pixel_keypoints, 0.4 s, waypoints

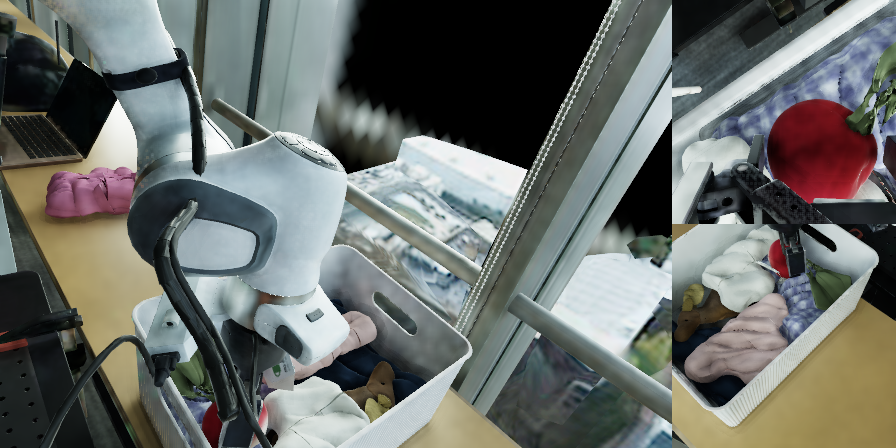R -126 231 507, -30 86 41, -14 -47 87, 85. Camera 554, 22 -85 -48

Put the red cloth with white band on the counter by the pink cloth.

R422683509399818563401770459
